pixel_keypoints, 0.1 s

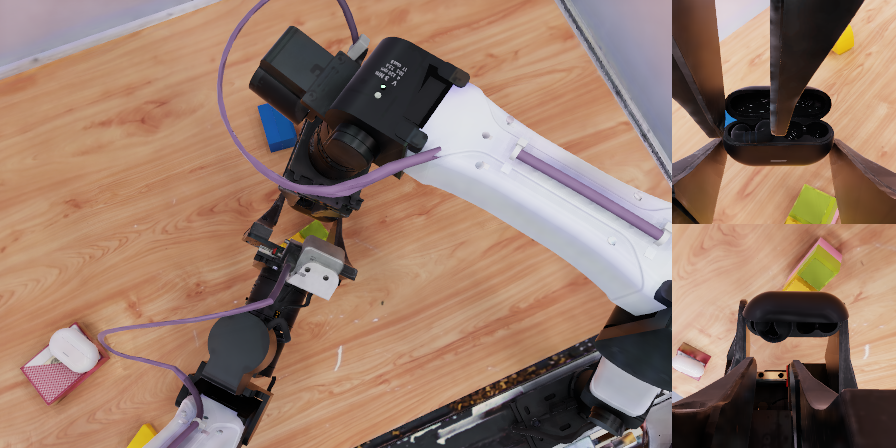R -32 -30 609, -22 9 97, 91 38 17, 25. L -30 -16 653, 38 -90 23, 89 42 17, 68. Camera 755, 0 -26 -96

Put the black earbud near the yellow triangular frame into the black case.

R490440506453456506483476504 L434618500502500498447461502
